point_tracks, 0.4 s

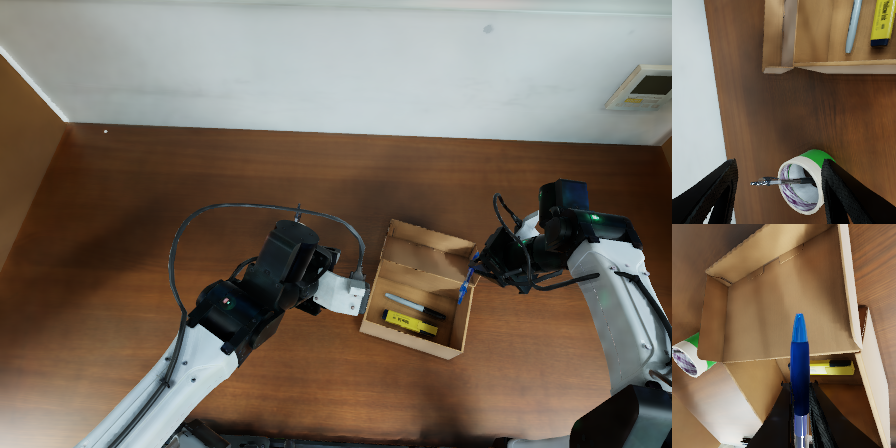R 259 78 723, -40 24 88, 67 74 11, 11. L -7 71 664, 46 -14 88, -17 96 24, 50. Camera 848, 0 -45 -89
0: (531.6, 255.5, 0.616)
1: (471.4, 260.2, 0.721)
2: (481.9, 272.3, 0.724)
10: (292.7, 285.6, 0.559)
11: (328.7, 284.6, 0.673)
12: (335.6, 246.3, 0.656)

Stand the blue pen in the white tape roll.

0: (503.1, 240.5, 0.602)
1: (440.7, 248.6, 0.699)
2: (450.0, 258.6, 0.705)
10: (298.2, 297.6, 0.540)
11: (332.4, 292.8, 0.656)
12: (346.6, 257.2, 0.633)
